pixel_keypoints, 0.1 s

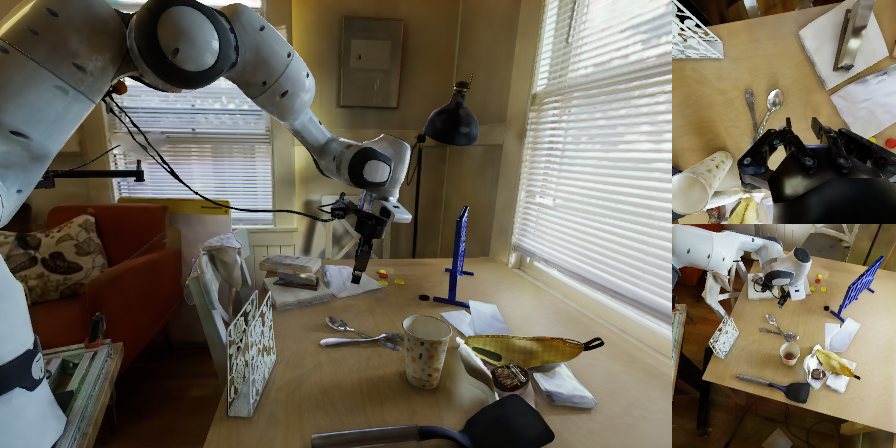R 52 131 831, -24 94 23, 9 -22 97, 41. Camera 428, 2 -98 -22

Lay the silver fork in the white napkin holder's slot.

R551521475538597469537581480
